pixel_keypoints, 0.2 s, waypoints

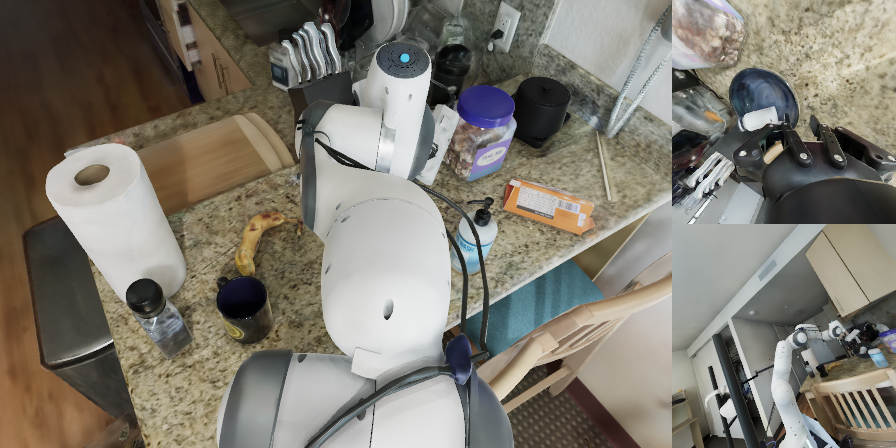R 85 -102 926, 0 32 95, -43 86 -28, 40. Camera 788, 0 -61 -79

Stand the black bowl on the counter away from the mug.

R551381509550409507543445506
